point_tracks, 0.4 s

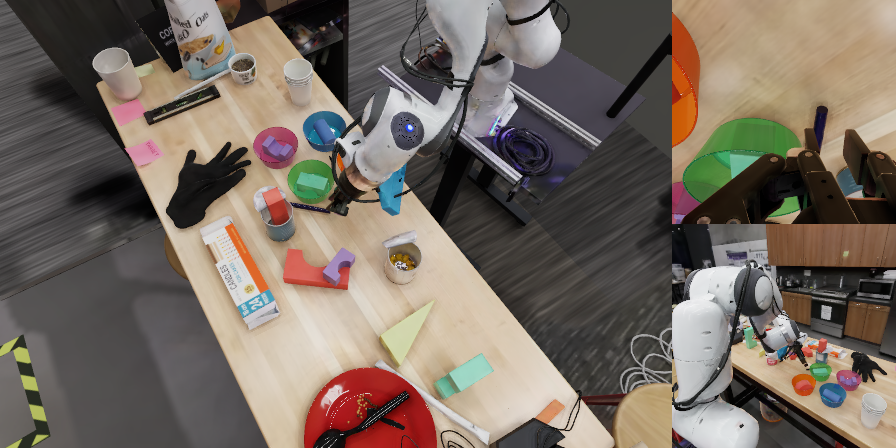R -8 -51 1051, -40 34 85, -20 87 -45, 25. Camera 962, -1 -46 -89
0: (354.3, 182.5, 0.949)
1: (334.6, 195.5, 1.061)
2: (330.8, 211.2, 1.041)

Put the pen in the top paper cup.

0: (345.6, 191.1, 0.979)
1: (327.5, 202.8, 1.091)
2: (323.6, 218.1, 1.071)
